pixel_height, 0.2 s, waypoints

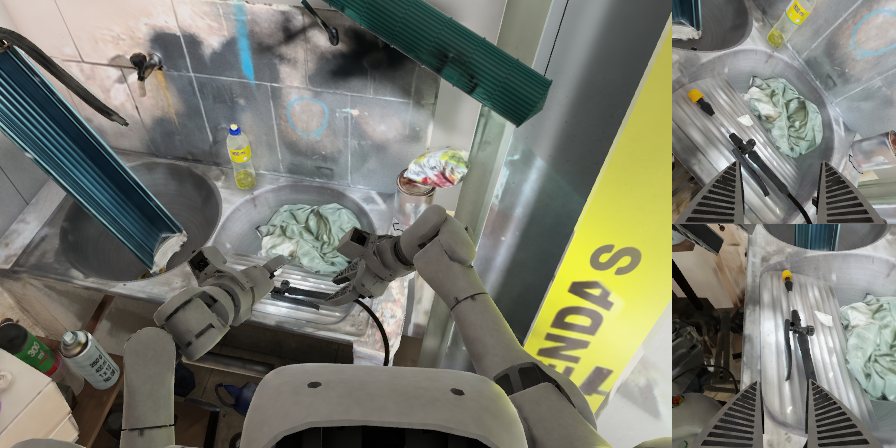R -18 942 580, -55 82 17, 30 1 95, 45. L -152 852 565, 17 70 69, 74 -56 38, 79. Camera 1036, -1 78 63, 100 2 0

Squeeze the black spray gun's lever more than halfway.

R343286122500501499501 L268274184500500500501
